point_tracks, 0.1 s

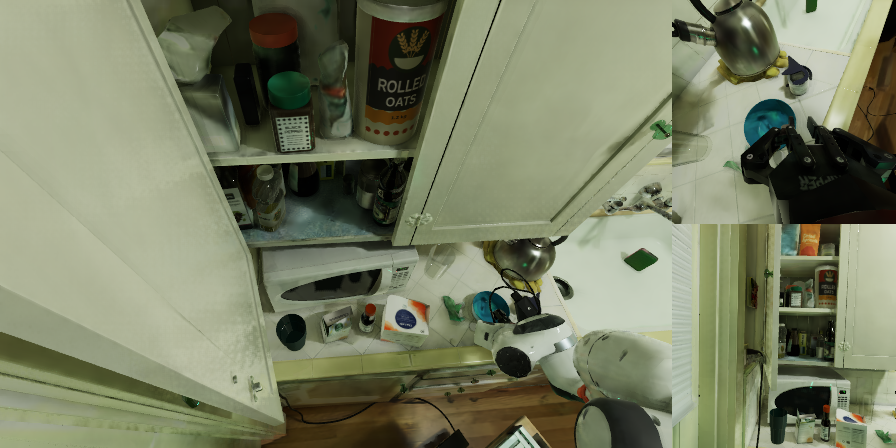R 542 313 1013, 46 3 89, 51 81 -28, 30. Camera 1088, 1 -57 -82
0: (510.2, 334.8, 0.907)
1: (504.1, 317.0, 1.020)
2: (514.6, 331.5, 1.006)

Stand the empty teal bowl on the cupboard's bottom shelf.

0: (510.2, 334.5, 0.908)
1: (504.2, 317.0, 1.022)
2: (514.5, 331.2, 1.008)
